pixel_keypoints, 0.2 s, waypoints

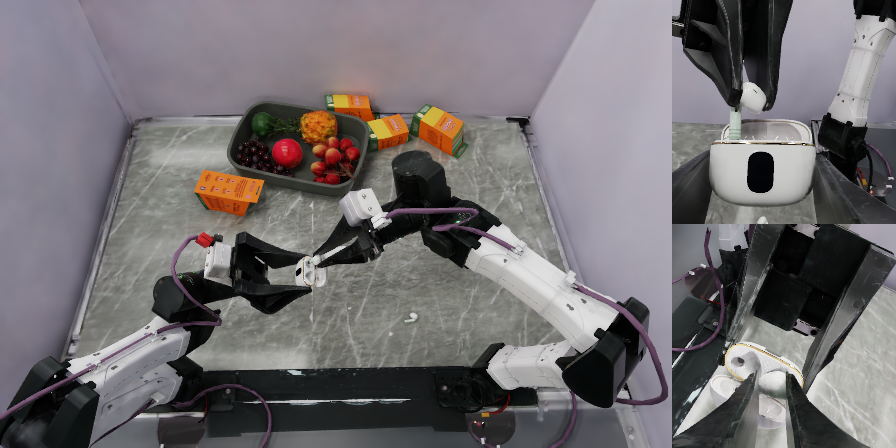R -23 53 708, -92 39 -8, -40 -88 25, 17. L -57 80 735, 92 -26 -31, 6 84 -54, 54. Camera 961, 1 -53 -85

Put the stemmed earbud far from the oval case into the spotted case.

R551506508487563510479538508 L404596500466586515465559485
